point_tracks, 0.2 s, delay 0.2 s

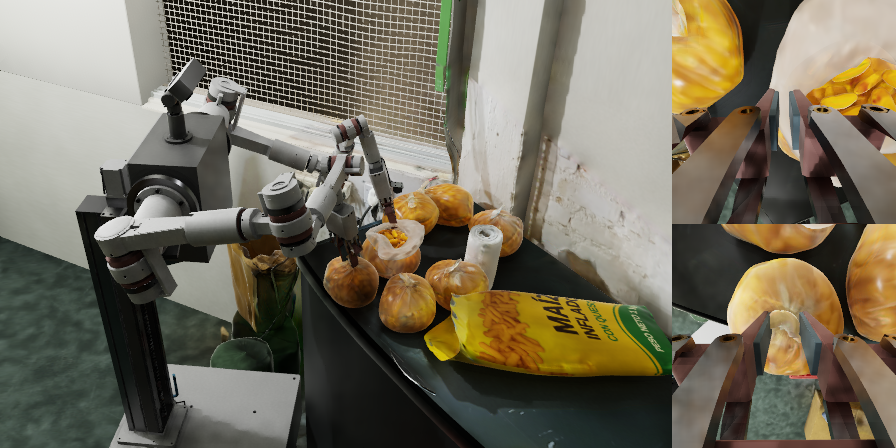R 35 91 1829, 18 70 69, 70 40 -59, 25. L 160 -6 1996, 29 79 54, 1 56 -83, 7. Camera 1235, 0 -83 -56
0: (341.6, 226.5, 1.747)
1: (343.5, 255.7, 1.843)
2: (355.9, 263.2, 1.816)
10: (382.4, 186.8, 1.931)
11: (393.8, 224.7, 1.984)
12: (393.0, 219.2, 2.007)

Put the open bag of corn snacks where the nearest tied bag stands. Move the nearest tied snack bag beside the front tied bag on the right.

0: (341.4, 227.9, 1.746)
1: (343.8, 257.6, 1.840)
2: (354.9, 264.3, 1.817)
10: (380.2, 189.3, 1.932)
11: (391.6, 226.5, 1.988)
12: (391.0, 221.9, 2.007)
